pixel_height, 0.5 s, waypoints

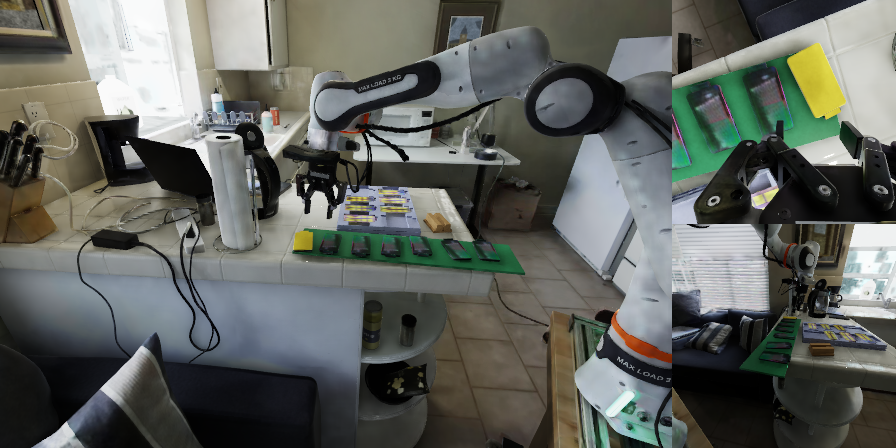R -43 377 804, -10 98 -16, -90 -2 44, 64. Camera 460, 0 45 89, 100 -1 0

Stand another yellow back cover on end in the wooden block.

R347207078481574516499
